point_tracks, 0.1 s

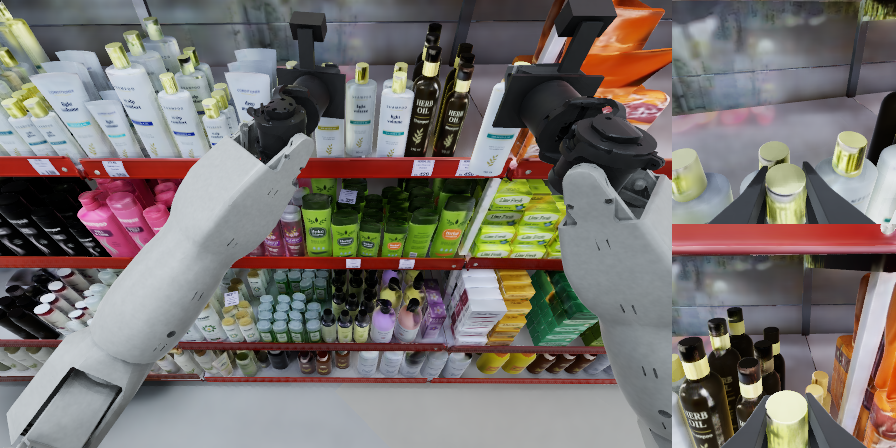R 254 -208 459, 3 -72 69, 100 2 -2, 21. L -15 -253 554, 25 -68 69, 97 18 -17, 21. Base. Camera 1042, -1 -68 -73
0: (556.5, 116.9, 0.376)
1: (504.3, 73.3, 0.459)
2: (534.6, 73.7, 0.459)
10: (304.7, 103.8, 0.472)
11: (339.0, 74.0, 0.551)
12: (315.4, 71.6, 0.558)
base: (0.000, 0.000, 0.000)

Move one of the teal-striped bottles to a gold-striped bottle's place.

0: (556.6, 116.7, 0.376)
1: (508.2, 73.2, 0.459)
2: (530.4, 73.5, 0.459)
10: (302.2, 86.5, 0.448)
11: (334.1, 56.0, 0.526)
12: (316.5, 54.6, 0.532)
base: (0.000, 0.000, 0.001)
